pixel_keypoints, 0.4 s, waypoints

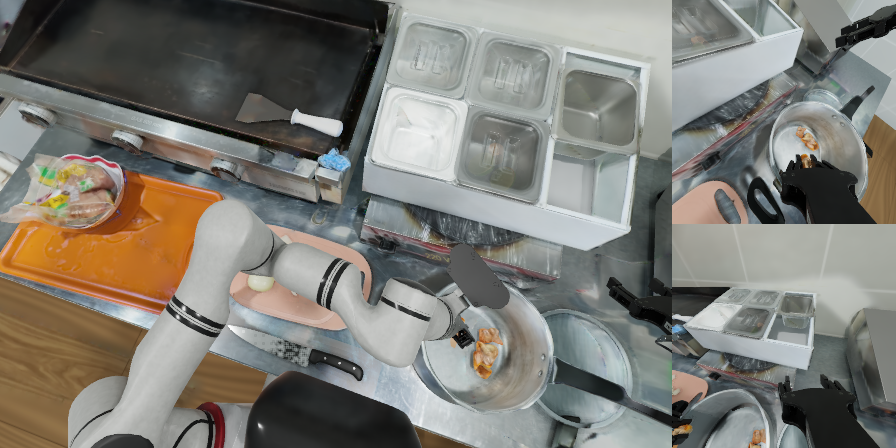R 487 102 594, 1 -45 89, 100 2 -1, 62. L 224 179 672, 46 25 85, 46 76 -47, 20. Camera 901, 0 -36 -93

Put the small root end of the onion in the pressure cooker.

R858675500772593500826594500 L643657649661666624653642615
